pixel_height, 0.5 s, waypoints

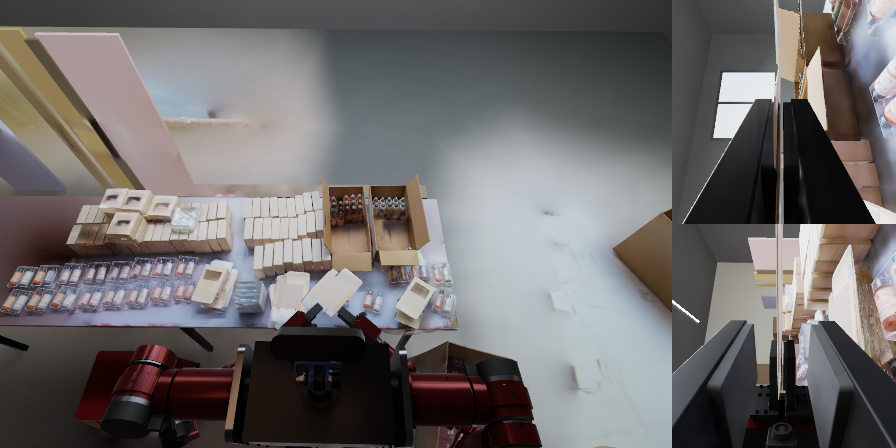R 32 1224 415, -75 0 66, 1 100 0, 22. L -55 1224 432, 69 0 72, 0 100 0, 1. Camera 1373, 1 84 54, 100 -1 0

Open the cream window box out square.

R339309169500500500501 L318309149500500500499
